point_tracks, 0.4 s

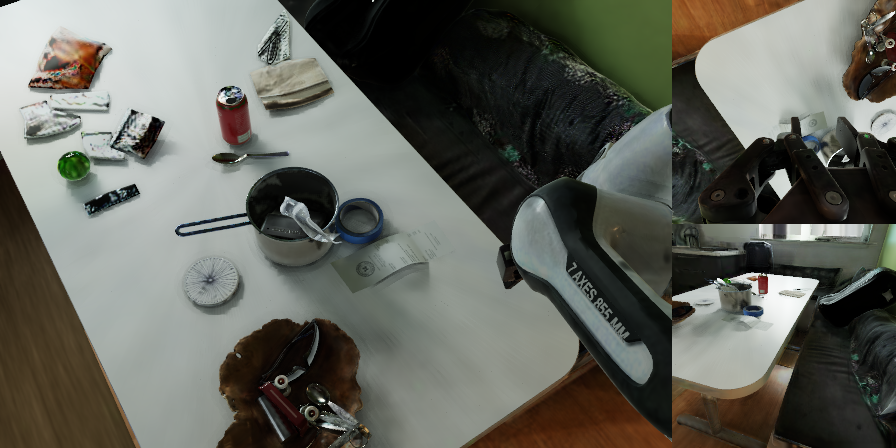R 240 68 867, -20 43 88, -96 9 -26, 40. Camera 1106, 0 -58 -82
0: (571.1, 238.7, 0.762)
1: (544.7, 274.8, 0.875)
2: (502.8, 279.8, 0.860)

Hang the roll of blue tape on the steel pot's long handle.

0: (542.1, 203.9, 0.823)
1: (512.7, 242.3, 0.936)
2: (477.0, 251.6, 0.912)
